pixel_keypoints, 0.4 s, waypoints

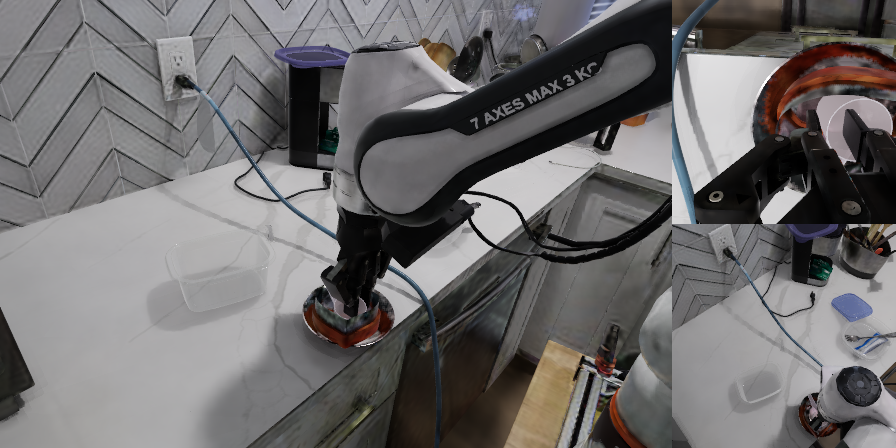R 29 113 621, -5 85 52, -66 36 -66, 24. Camera 470, 5 -85 -53

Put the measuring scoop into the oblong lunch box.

R529518504526617492518627518
